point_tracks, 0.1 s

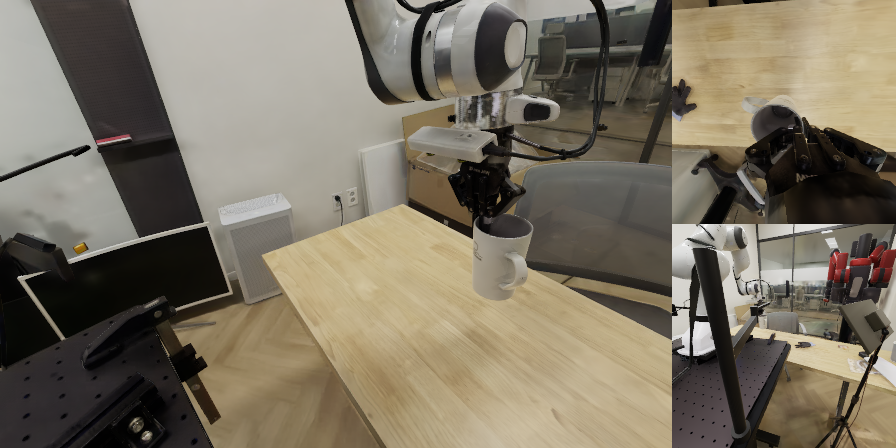R 246 4 556, 14 90 42, -45 -32 84, 6. Camera 502, -11 -87 -47
0: (484.6, 156.9, 0.506)
1: (487.6, 229.0, 0.545)
2: (475.2, 224.0, 0.567)

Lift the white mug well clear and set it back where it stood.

0: (481.5, 186.1, 0.530)
1: (483.3, 252.6, 0.571)
2: (474.1, 248.3, 0.588)
